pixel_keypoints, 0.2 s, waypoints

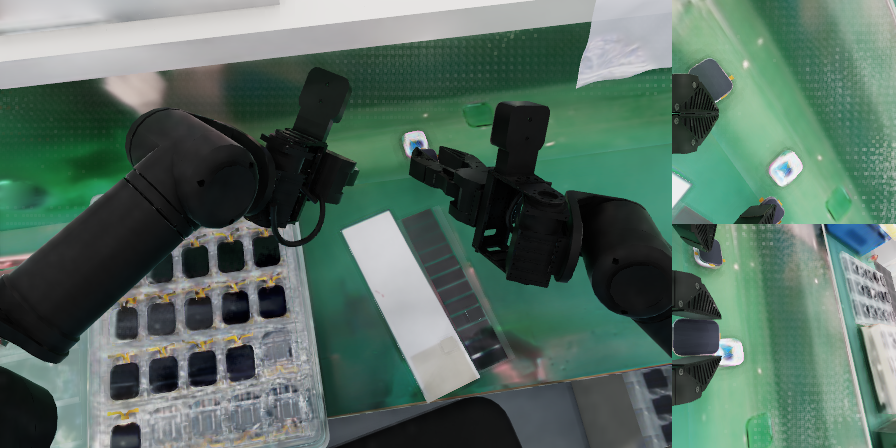R 137 -95 763, -31 -42 85, 95 -8 30, 35. L 8 -79 779, 22 -10 97, 90 41 -16, 0. Camera 753, 0 -37 -93

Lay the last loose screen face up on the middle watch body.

R633438527580405536610393522 L486420500
